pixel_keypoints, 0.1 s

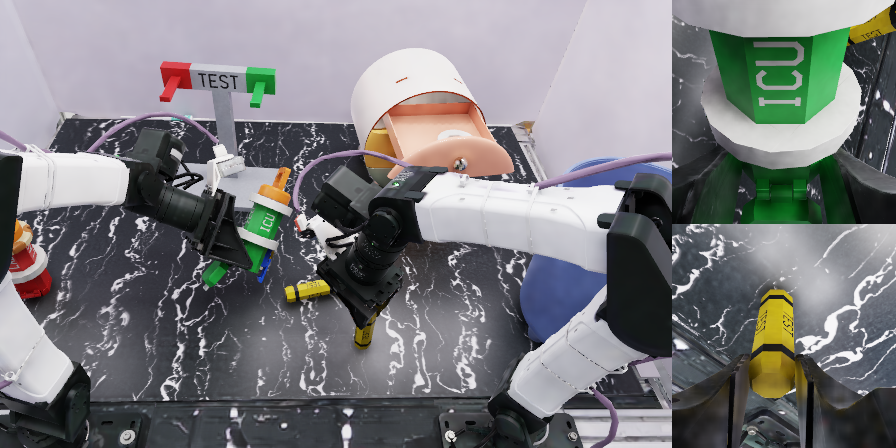R 42 131 736, -24 55 80, 64 -53 56, 26. L -149 49 782, 85 33 41, 39 11 -91, 46. Camera 708, 6 -69 -72

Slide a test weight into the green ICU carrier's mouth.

R554575500523636510532624490 L331512463412551474399562456
